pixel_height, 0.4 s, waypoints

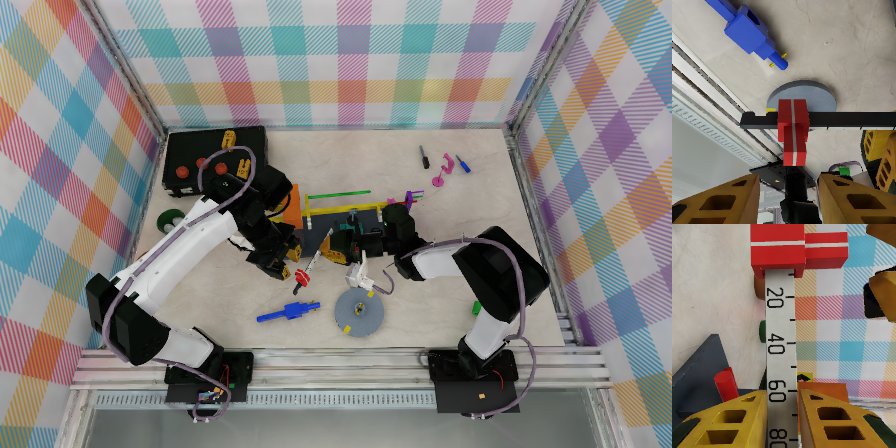R -34 817 399, -99 15 -5, -16 -99 5, 15. L -106 756 334, 36 92 -15, 45 -2 89, 29. Camera 960, -1 87 50, 100 1 0

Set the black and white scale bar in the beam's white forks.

R354224185503532507485 L263254214536534503501
